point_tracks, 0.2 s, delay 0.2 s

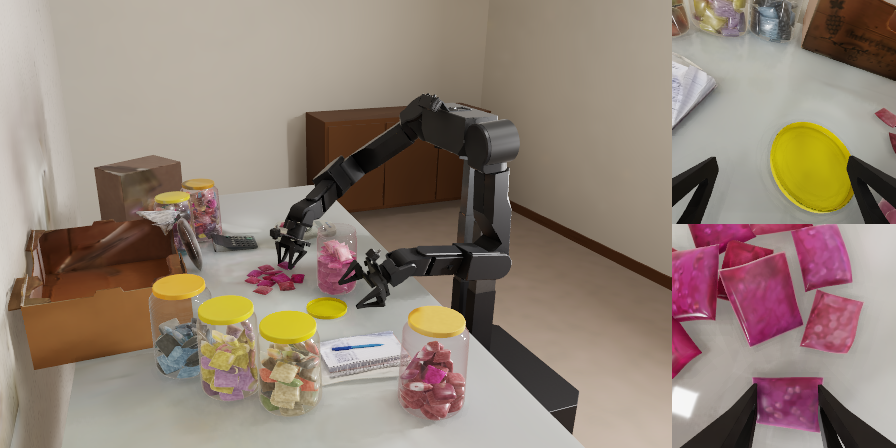R -162 130 1966, -30 95 -1, -74 -23 63, 43. L 41 187 1649, -86 47 -20, -46 -54 70, 99. Camera 809, 0 -94 -34
0: (297.0, 228.7, 1.967)
1: (292.7, 266.7, 1.946)
2: (279.2, 261.4, 1.987)
10: (388.2, 271.4, 1.674)
11: (340.8, 279.7, 1.691)
12: (361.9, 307.0, 1.607)

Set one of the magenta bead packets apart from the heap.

0: (316.5, 207.2, 1.984)
1: (311.4, 243.7, 1.955)
2: (298.4, 240.2, 1.984)
